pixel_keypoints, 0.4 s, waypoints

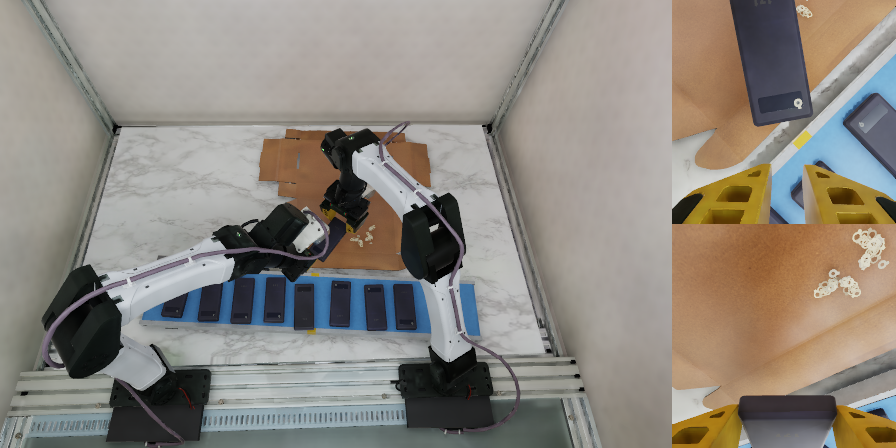R 11 -3 1013, -16 61 78, 81 53 -24, 45. L -68 69 932, 38 9 92, 67 65 -35, 15. Camera 977, 4 -50 -87

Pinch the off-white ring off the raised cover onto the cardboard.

R510446494498494488504502497 L451537519482543518473531515
